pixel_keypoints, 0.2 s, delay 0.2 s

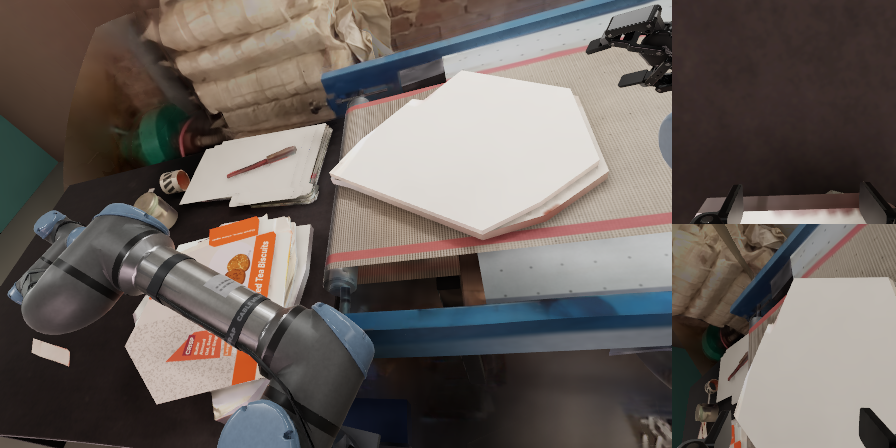R 426 -251 631, -37 -10 92, 81 45 37, 88. L -630 183 1248, 36 59 72, 38 -80 47, 80. Camera 899, -35 -59 -73

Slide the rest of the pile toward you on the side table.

R854228500 L278561514318568515297613512
